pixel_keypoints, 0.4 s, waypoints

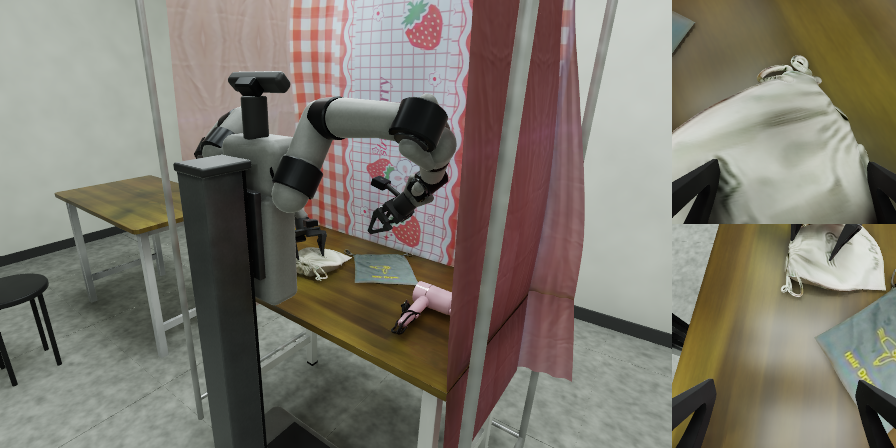R 125 4 1163, -57 55 61, 56 -28 78, 90. L -91 110 1425, 24 93 -28, -92 14 -36, 89. Camera 651, 0 -94 -34

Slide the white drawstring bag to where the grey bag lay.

R571466500535510503551495497 L468494533462543531492535537
